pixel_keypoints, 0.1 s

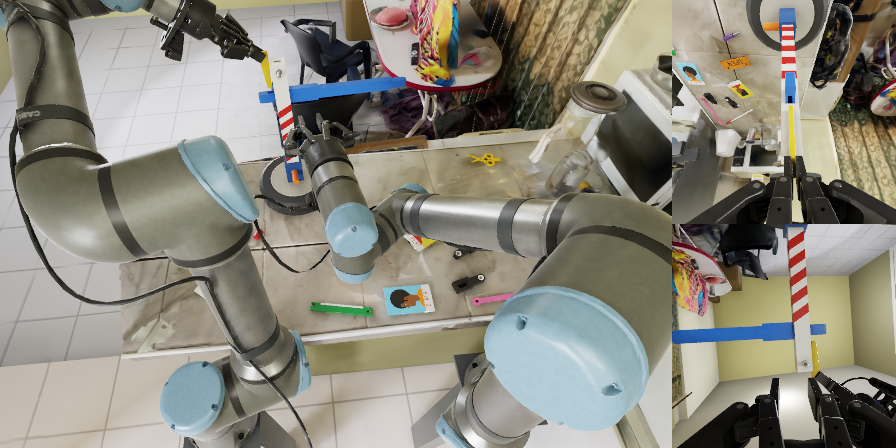R -51 -206 785, -26 -71 65, -96 19 -18, 32. L -166 -363 837, 74 27 62, -17 -81 56, 6. Camera 945, -3 -56 -83

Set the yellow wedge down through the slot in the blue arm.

R489401500489345500461351499 L372203506424248503424255507
